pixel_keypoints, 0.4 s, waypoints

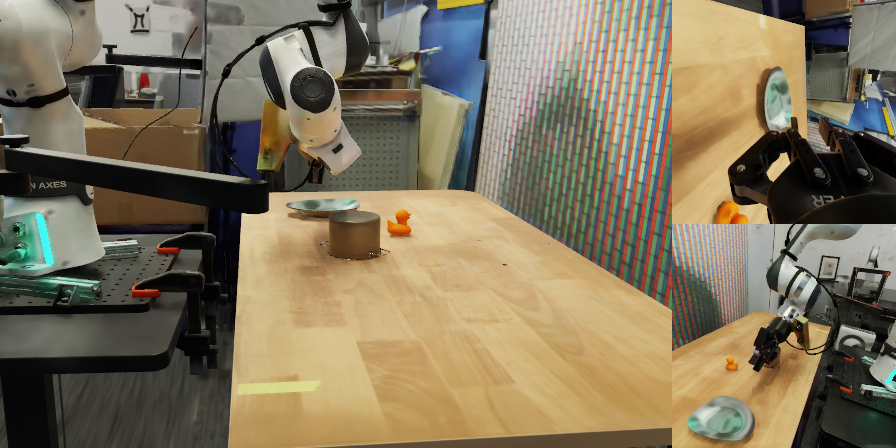R -35 -120 1389, 0 25 97, 6 -97 25, 30. Camera 339, 1 -97 -23

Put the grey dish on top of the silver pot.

R459412523472462518475432518
